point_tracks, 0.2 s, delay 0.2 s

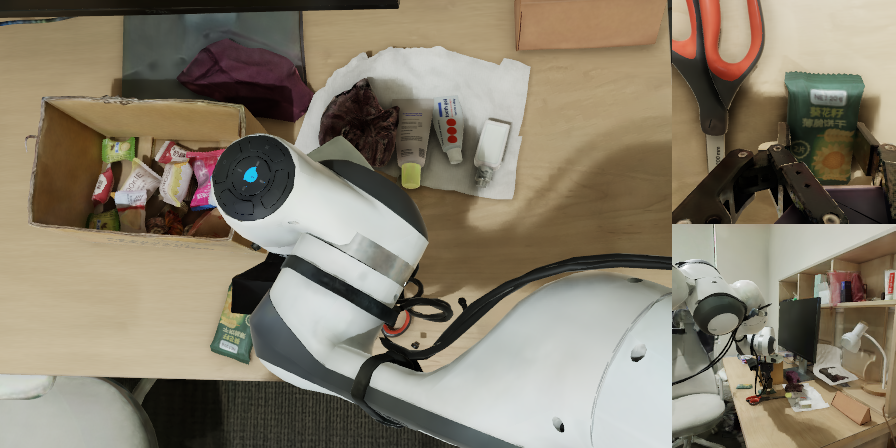R -13 21 879, 15 17 97, -98 -7 16, 50. Camera 868, -15 -17 -97
0: (306.7, 224.6, 0.762)
1: (353.0, 243.2, 0.873)
2: (297.5, 239.0, 0.885)

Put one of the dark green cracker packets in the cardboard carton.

0: (310.1, 223.3, 0.699)
1: (353.1, 236.5, 0.815)
2: (292.9, 231.3, 0.822)
